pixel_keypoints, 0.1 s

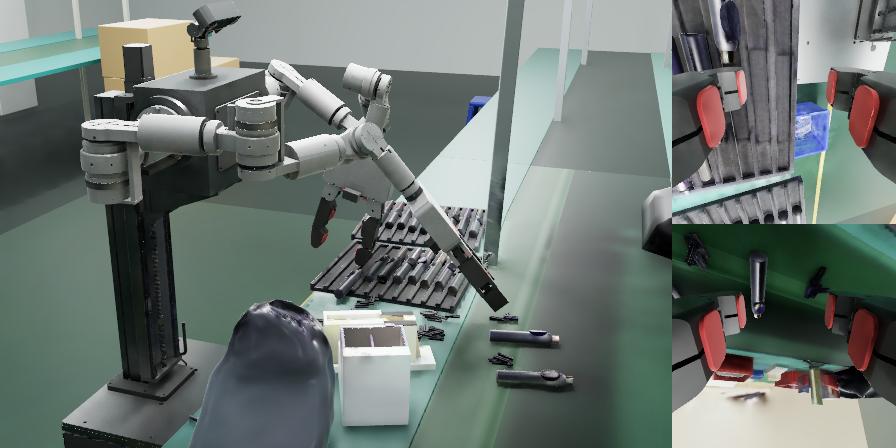R 347 148 1784, 62 73 29, -5 -33 94, 106. L 11 67 2102, -24 88 41, -88 -37 28, 106. Camera 852, 0 -94 -34

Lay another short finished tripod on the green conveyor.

R607527519649594530623567525 L515478500483524500525552500
